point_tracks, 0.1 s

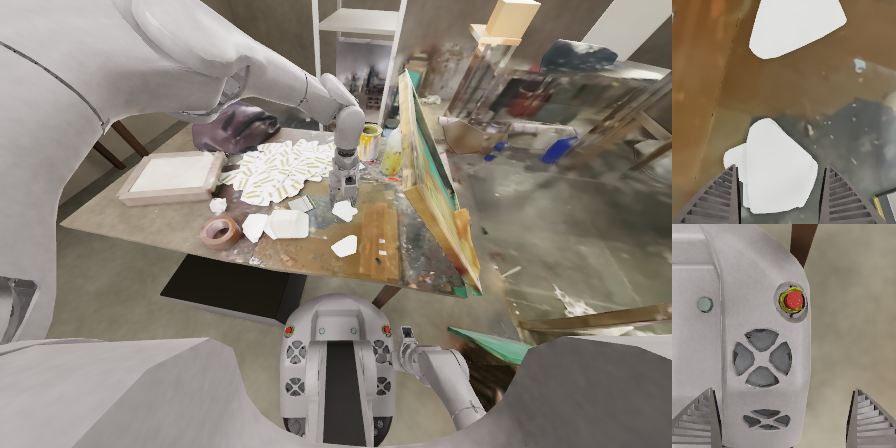R 241 542 771, -2 54 84, 100 1 1, 119. L 26 -73 736, -2 57 82, -99 11 -10, 77. Base. Head 0 55. Camera 609, 1 -57 -82
0: (404.2, 358.0, 0.670)
1: (378.0, 356.2, 0.770)
2: (411.6, 356.2, 0.772)
10: (344.2, 182.5, 0.637)
11: (330.3, 206.6, 0.732)
12: (354.6, 204.2, 0.741)
base: (0.000, 0.000, 0.000)
head: (0.000, 0.965)

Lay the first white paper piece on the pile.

0: (404.3, 358.0, 0.670)
1: (378.0, 356.2, 0.770)
2: (411.7, 356.3, 0.772)
10: (344.2, 182.2, 0.637)
11: (330.2, 206.5, 0.731)
12: (354.8, 203.9, 0.740)
head: (0.000, 0.962)
